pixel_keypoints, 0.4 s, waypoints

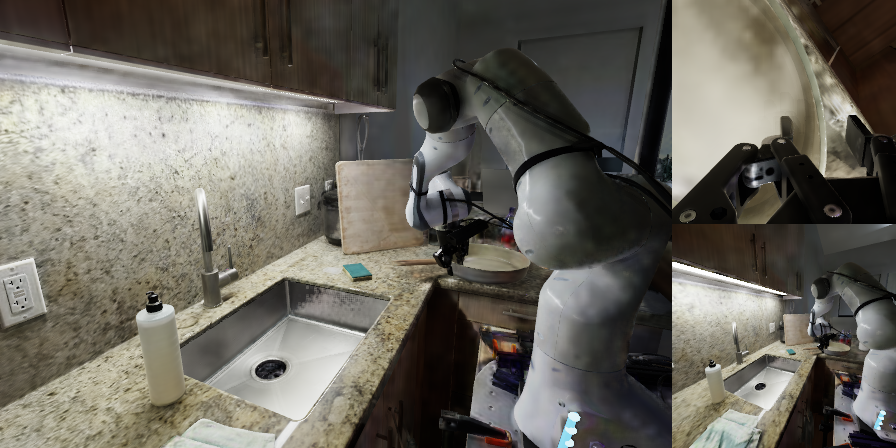R 405 153 1160, 29 89 34, -86 40 -32, 43. Camera 476, -2 -97 -25

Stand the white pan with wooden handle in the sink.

R612520501621564497616569509
